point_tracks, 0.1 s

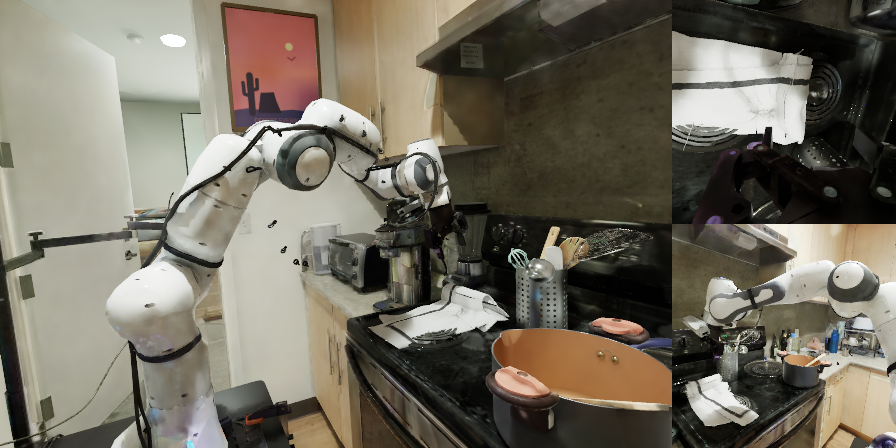R 350 85 1009, 33 92 23, 83 -40 40, 88. Camera 461, -7 -99 -10
0: (442.0, 215.6, 0.982)
1: (439.8, 260.2, 0.987)
2: (464.4, 244.7, 1.030)

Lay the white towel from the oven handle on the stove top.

0: (437.6, 214.3, 0.973)
1: (434.8, 259.3, 0.979)
2: (459.3, 244.0, 1.024)
